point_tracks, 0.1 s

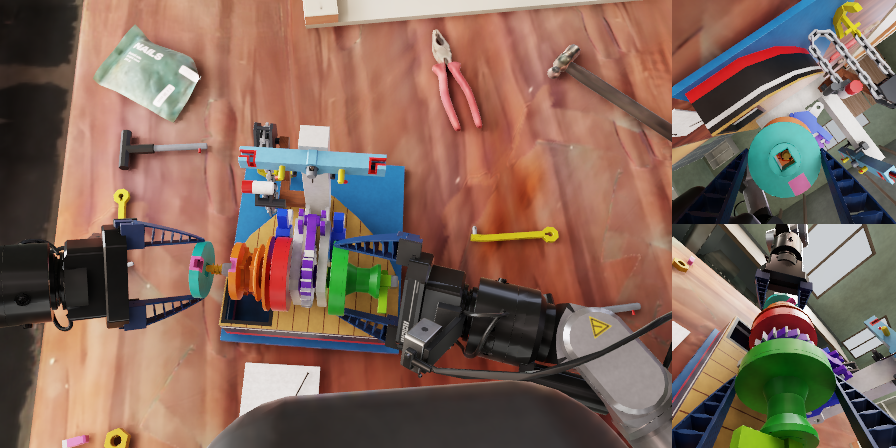R 9 67 661, -95 -20 25, 6 -88 -47, 90. L -175 56 666, 90 -5 44, 6 -97 -24, 70. Camera 775, 0 -37 -93
0: (441.2, 302.2, 0.631)
1: (340.2, 314.8, 0.687)
2: (346.4, 239.6, 0.635)
10: (86.3, 279.1, 0.613)
11: (193.7, 234.4, 0.655)
12: (193.7, 303.9, 0.677)

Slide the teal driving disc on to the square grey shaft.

0: (441.1, 302.3, 0.631)
1: (340.6, 309.8, 0.684)
2: (346.0, 245.4, 0.639)
10: (87.6, 278.6, 0.612)
11: (195.0, 240.0, 0.656)
12: (195.0, 297.8, 0.674)
